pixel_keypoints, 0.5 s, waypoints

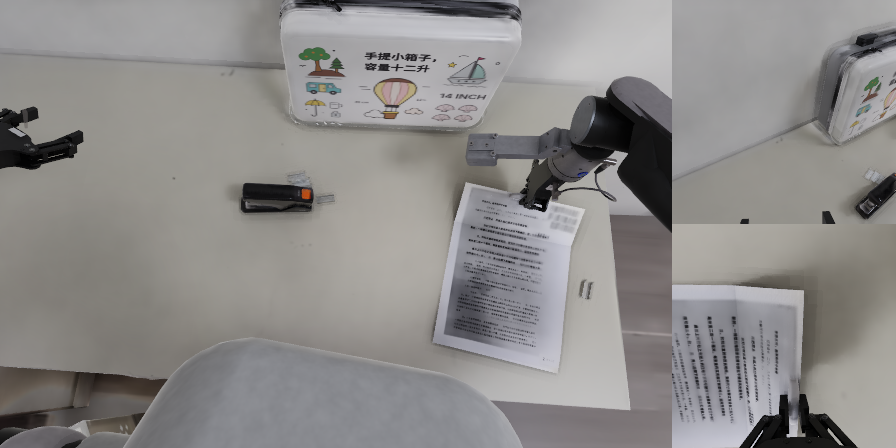R 328 -46 830, 0 30 96, 24 -93 29, 9. L -373 -126 625, 42 -49 76, 87 47 -17, 70. Camera 828, 0 -30 -95

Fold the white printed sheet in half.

R735440387698493404701475402
